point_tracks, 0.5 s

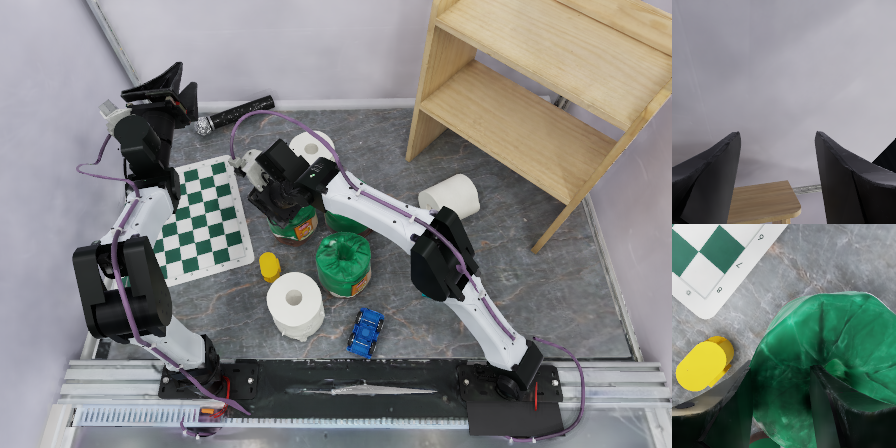R -132 -25 983, -52 12 84, 49 -76 42, 37. L -300 -283 862, -1 -94 34, -15 -34 -93, 54. Camera 951, -3 -49 -87
0: (301.3, 203.9, 0.881)
1: (269.4, 222.3, 0.971)
2: (283.5, 203.1, 0.994)
10: (174.8, 131.8, 0.821)
11: (172.5, 65.5, 0.828)
12: (190.6, 90.0, 0.896)

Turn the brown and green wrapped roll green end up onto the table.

0: (300.9, 205.3, 0.888)
1: (273.5, 216.8, 0.985)
2: (278.5, 210.0, 0.993)
10: (174.8, 131.8, 0.821)
11: (172.6, 65.6, 0.828)
12: (190.5, 89.9, 0.896)
